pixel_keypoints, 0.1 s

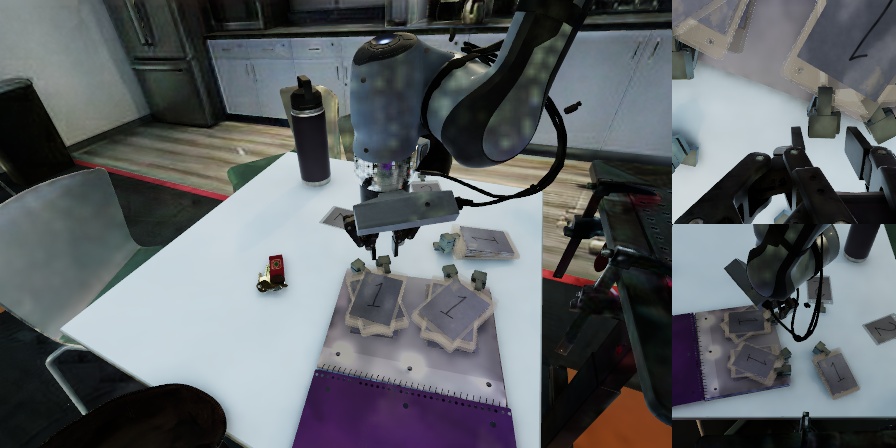R 88 50 596, 10 73 68, -99 16 -2, 35. Camera 467, -7 -79 -61

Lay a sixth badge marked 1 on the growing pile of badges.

R546470508563542505532550506
